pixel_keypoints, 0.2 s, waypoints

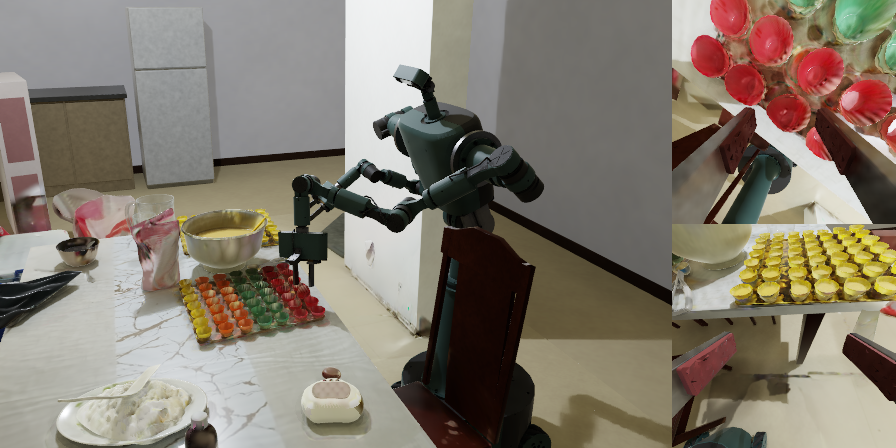R -105 -38 2310, -75 66 -6, -32 -28 91, 86. L -93 166 1768, 2 100 8, -81 -3 58, 46. Camera 827, 0 -94 -34

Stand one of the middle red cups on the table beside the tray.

R496454500476490500469479500 L467526500458586502478589499
